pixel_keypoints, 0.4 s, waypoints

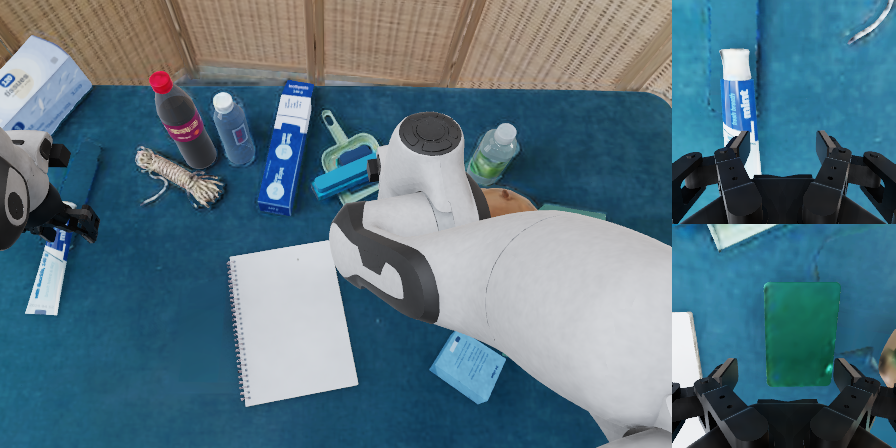R 102 32 857, -1 41 91, 99 -14 7, 85. L -443 18 839, -1 41 91, 100 2 0, 60. Camera 855, 1 -41 -91

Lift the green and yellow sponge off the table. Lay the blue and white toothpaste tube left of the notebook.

R571468521530522518592508518 L182464513248513511198511512
